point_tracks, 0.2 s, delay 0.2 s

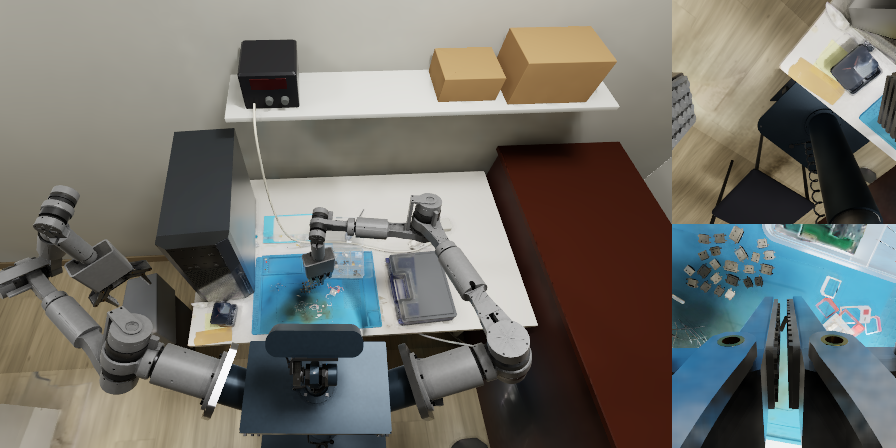R -56 200 1257, -2 51 86, 95 -26 17, 3. L -540 181 952, 2 55 84, 73 -58 36, 81. Camera 1243, 2 -51 -86
0: (319.0, 267.0, 1.154)
1: (316.7, 282.0, 1.255)
2: (323.1, 280.1, 1.259)
10: (108.3, 272.6, 0.851)
11: (150.4, 280.2, 0.970)
12: (114.9, 304.6, 0.934)

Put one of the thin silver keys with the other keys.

0: (331.7, 254.6, 1.179)
1: (328.6, 269.9, 1.281)
2: (334.1, 269.1, 1.283)
10: (108.2, 272.7, 0.851)
11: (150.4, 280.2, 0.970)
12: (114.9, 304.6, 0.934)
